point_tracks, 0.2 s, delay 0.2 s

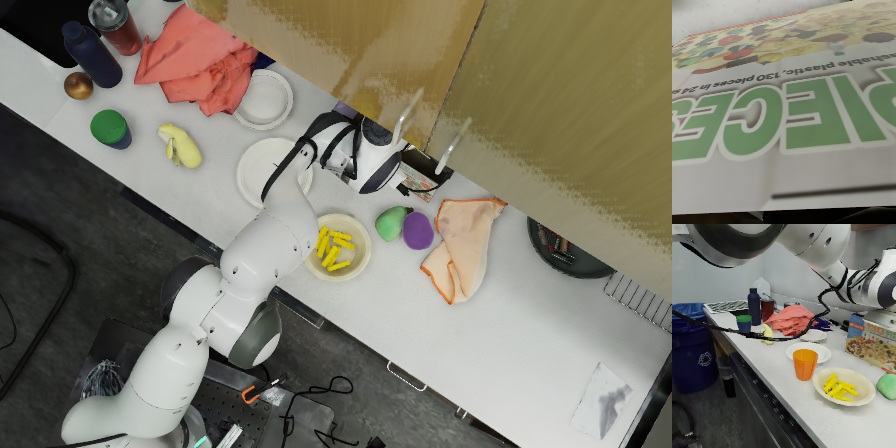R 182 -211 1467, 30 -11 95, -70 -70 14, 25. Camera 1460, 0 -20 -98
0: (404.8, 130.7, 1.354)
1: (422.1, 139.0, 1.464)
2: (408.0, 125.8, 1.471)

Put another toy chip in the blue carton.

0: (396.5, 132.2, 1.287)
1: (424.7, 130.2, 1.385)
2: (409.9, 116.2, 1.392)
